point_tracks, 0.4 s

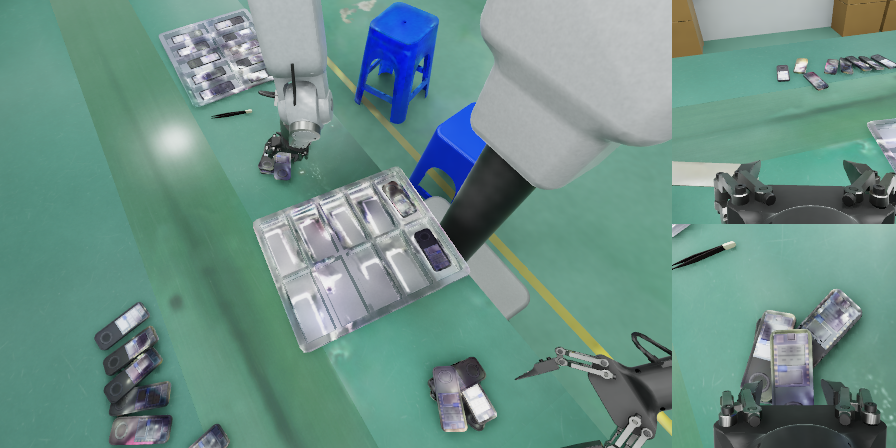R -143 -179 899, -31 12 94, 95 7 30, 64. L 273 258 449, -78 47 41, -28 -85 44, 89. Camera 755, 0 -47 -88
0: (291.4, 142.6, 0.785)
1: (267.9, 156.3, 0.886)
2: (298.7, 160.3, 0.911)
10: (638.4, 390.3, 0.399)
11: (515.5, 371.0, 0.473)
12: (559.5, 460.0, 0.425)

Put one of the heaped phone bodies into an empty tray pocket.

0: (291.3, 145.6, 0.800)
1: (267.9, 159.0, 0.899)
2: (297.9, 162.4, 0.925)
